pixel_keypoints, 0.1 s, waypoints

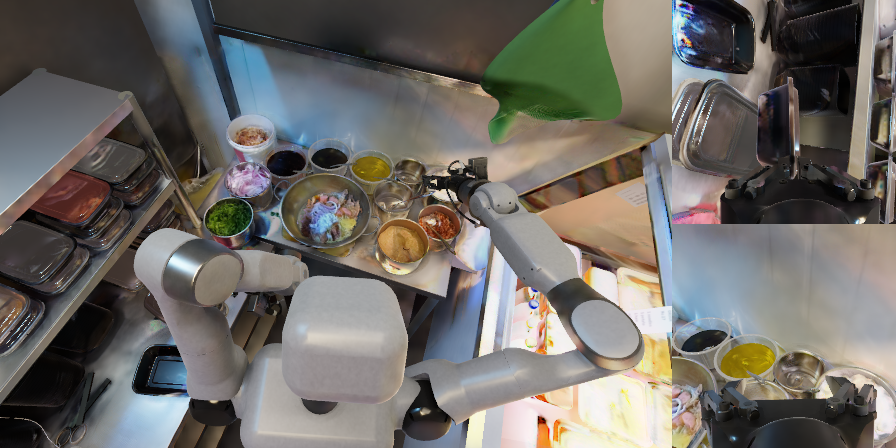R 312 -158 1095, -22 -35 91, 97 -18 16, 88. L -381 179 957, -90 19 40, -44 -50 -75, 7. Camera 1141, 2 -54 -84

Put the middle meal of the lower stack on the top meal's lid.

L407598531372603532376606525
